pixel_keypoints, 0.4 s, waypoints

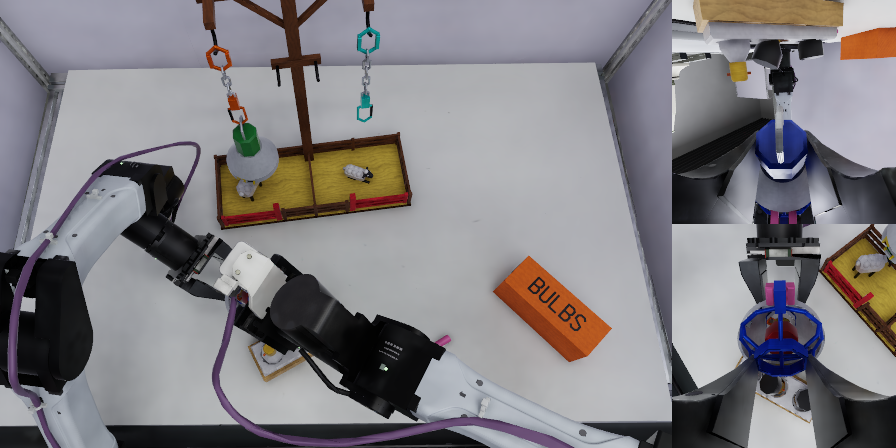R -94 102 702, -69 -24 68, 53 -81 24, 41. L -145 99 797, 72 58 37, 52 -81 27, 36. Camera 899, -2 -37 -93

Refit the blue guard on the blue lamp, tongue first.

R491666501426624508435605493 L337531497407590491400607504
